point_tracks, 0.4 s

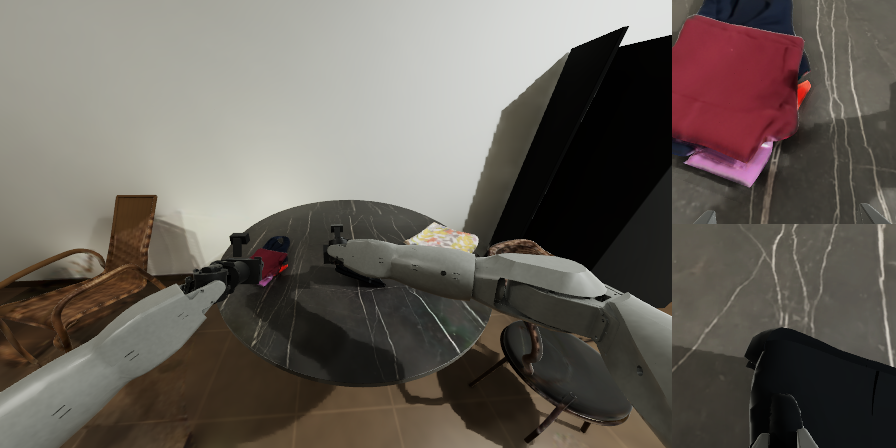R 5 120 786, -3 20 98, 100 -4 4, 10. L -256 129 631, 1 1 100, 100 -1 -1, 50. Base. Camera 608, -1 -88 -47
0: (338.7, 253.1, 0.669)
1: (333.5, 255.2, 0.786)
2: (341.2, 254.8, 0.787)
10: (233.3, 274.7, 0.511)
11: (264.6, 265.5, 0.630)
12: (242.3, 265.7, 0.631)
base: (0.000, 0.000, 0.000)

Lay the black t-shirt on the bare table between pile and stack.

0: (331.0, 262.7, 0.687)
1: (328.2, 263.1, 0.804)
2: (333.2, 262.9, 0.805)
10: (232.9, 274.1, 0.510)
11: (264.2, 264.9, 0.630)
12: (241.9, 265.0, 0.631)
base: (0.000, 0.000, -0.001)
